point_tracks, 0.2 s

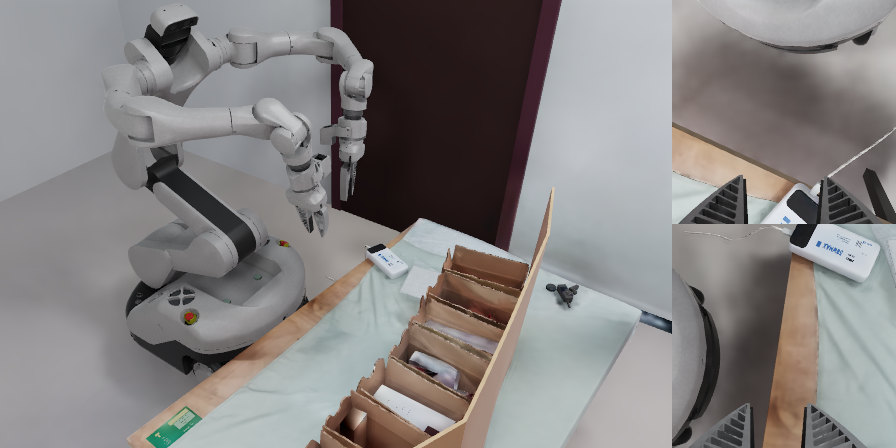R -52 16 1553, 14 67 73, 84 30 -44, 32. L 34 -97 1779, -6 91 42, 33 -38 86, 47. Base. Camera 1144, 0 -82 -57
0: (308.9, 198.7, 1.466)
1: (308.9, 226.9, 1.565)
2: (324.8, 232.7, 1.542)
10: (349.6, 156.1, 1.729)
11: (350.3, 189.4, 1.808)
12: (343.5, 196.6, 1.750)
base: (0.000, 0.000, 0.000)

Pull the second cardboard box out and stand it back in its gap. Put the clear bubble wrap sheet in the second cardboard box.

0: (309.0, 198.7, 1.466)
1: (308.9, 226.9, 1.565)
2: (324.8, 232.8, 1.542)
10: (349.6, 156.1, 1.729)
11: (350.2, 189.4, 1.808)
12: (343.5, 196.6, 1.750)
base: (0.009, 0.002, -0.003)
